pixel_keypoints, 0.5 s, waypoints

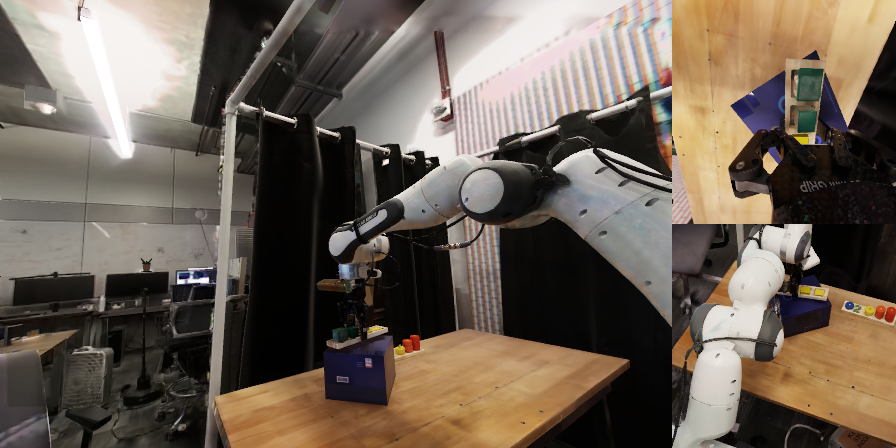R 63 338 823, 5 99 -15, -64 15 76, 53. Camera 366, -5 -99 14

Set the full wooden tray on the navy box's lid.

R518607498525668516518665480
